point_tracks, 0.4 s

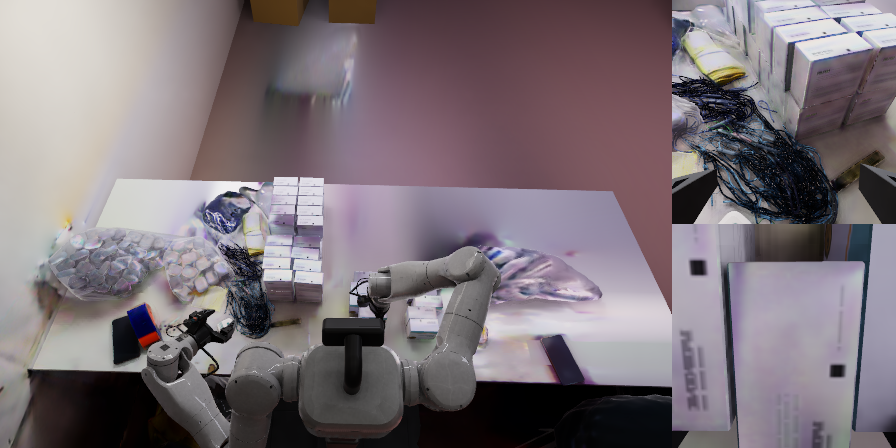R 159 335 1423, -1 56 83, 3 -83 56, 89. L -368 303 1248, 36 -27 89, 91 30 -27, 90. Camera 1439, 1 -56 -83
0: (382.3, 301.6, 1.324)
1: (379.3, 328.7, 1.393)
2: (378.4, 300.5, 1.454)
10: (198.0, 336.9, 1.141)
11: (237.2, 323.4, 1.233)
12: (209.1, 310.9, 1.263)

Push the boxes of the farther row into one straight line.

0: (388.3, 301.2, 1.324)
1: (384.9, 328.3, 1.393)
2: (383.8, 299.9, 1.454)
